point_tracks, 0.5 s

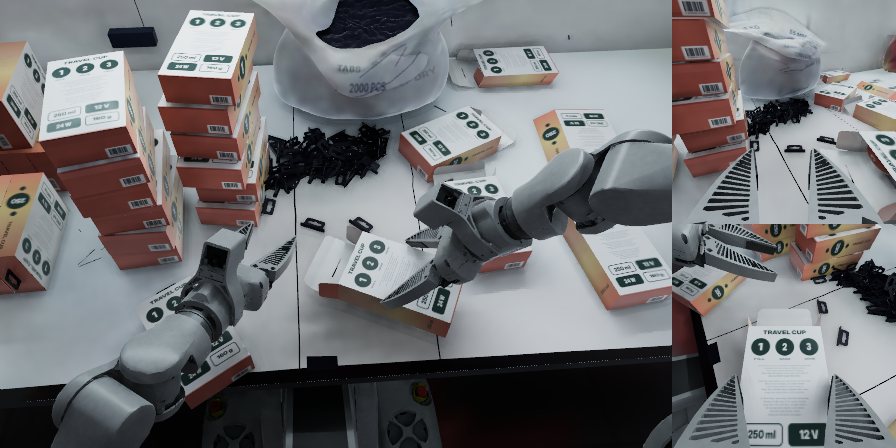R 108 79 826, -50 35 79, 38 -73 56, 117. L -112 23 846, 28 -44 86, 95 27 -17, 70. Camera 804, 0 -61 -79
0: (450.1, 249.2, 0.731)
1: (387.8, 305.8, 0.788)
2: (413.0, 240.6, 0.865)
10: (238.6, 274.5, 0.744)
11: (294.7, 245.1, 0.839)
12: (245.9, 230.4, 0.854)

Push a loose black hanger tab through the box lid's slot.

0: (447.5, 255.3, 0.730)
1: (391.9, 319.9, 0.777)
2: (401.1, 250.3, 0.857)
10: (252.7, 265.8, 0.763)
11: (306.5, 237.9, 0.857)
12: (259.0, 223.7, 0.873)
